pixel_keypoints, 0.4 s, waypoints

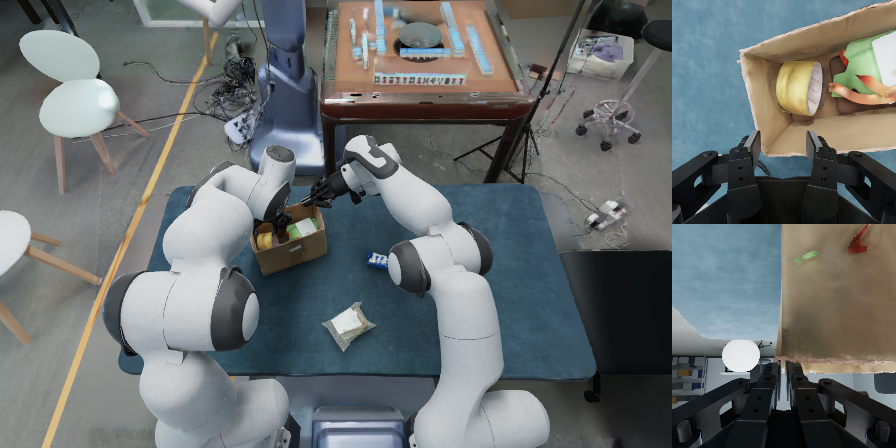R -94 -75 1280, -85 43 31, 19 80 -57, 5. L -213 18 1164, -26 56 79, 96 5 28, 42. Camera 1182, -2 -56 -83

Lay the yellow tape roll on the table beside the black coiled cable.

R502442502471465500472470505 L446460536448498533425494526
